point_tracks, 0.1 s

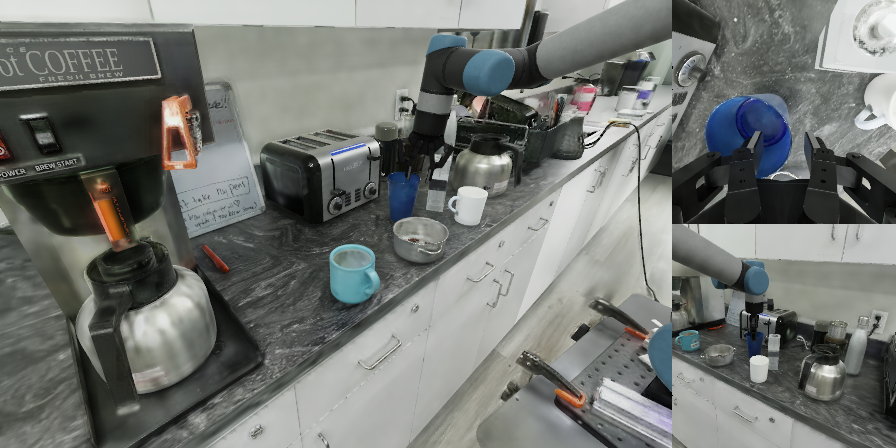R 209 -126 816, -8 86 51, 97 18 -17, 38. Camera 425, -2 -87 -49
0: (429.3, 126.0, 0.755)
1: (407.3, 172.4, 0.820)
2: (430.4, 176.0, 0.811)

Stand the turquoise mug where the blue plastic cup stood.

0: (430.3, 117.5, 0.746)
1: (407.7, 165.0, 0.812)
2: (431.2, 168.6, 0.802)
